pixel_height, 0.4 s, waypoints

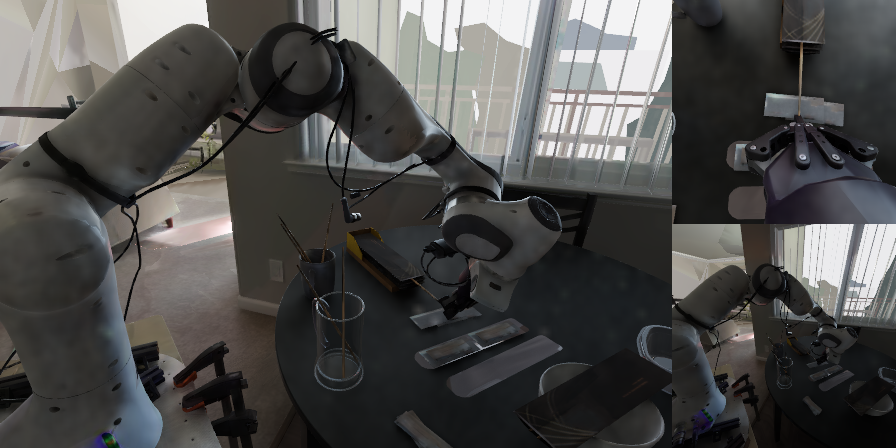R 259 525 723, -23 87 43, 89 1 46, 0. Camera 562, 0 39 92, 100 -1 0

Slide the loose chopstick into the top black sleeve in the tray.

R447311034499502497499
